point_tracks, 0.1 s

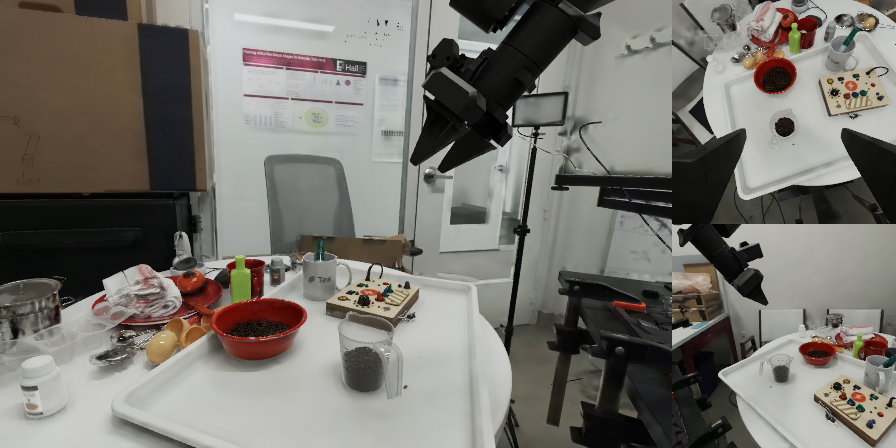R 128 -82 444, -55 71 44, 61 -2 79, 86. Camera 332, 2 -98 -19
0: (504.5, 78.7, 0.391)
1: (416.8, 155.6, 0.402)
2: (448.0, 166.0, 0.486)

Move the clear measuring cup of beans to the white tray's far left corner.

0: (464.1, 136.7, 0.384)
1: (382.0, 219.6, 0.405)
2: (431.7, 220.2, 0.476)
